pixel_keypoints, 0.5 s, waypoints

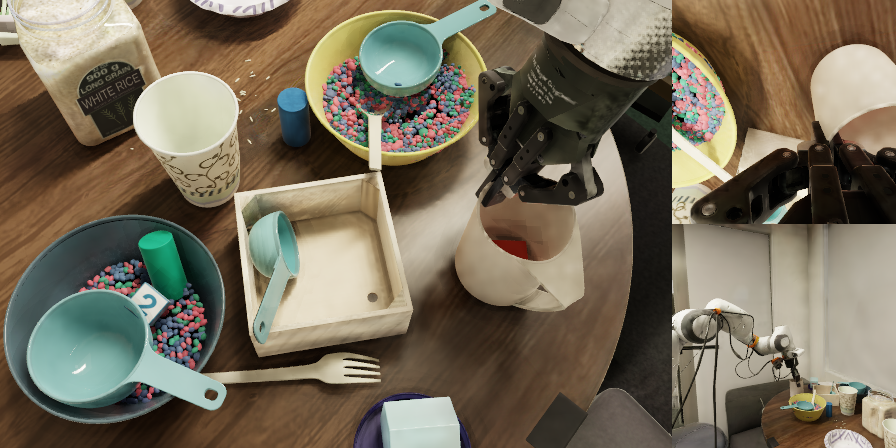R 132 -28 534, -23 52 82, 44 81 -39, 5. Camera 553, -1 -46 -89

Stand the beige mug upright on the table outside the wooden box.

R734300506639408518677493492
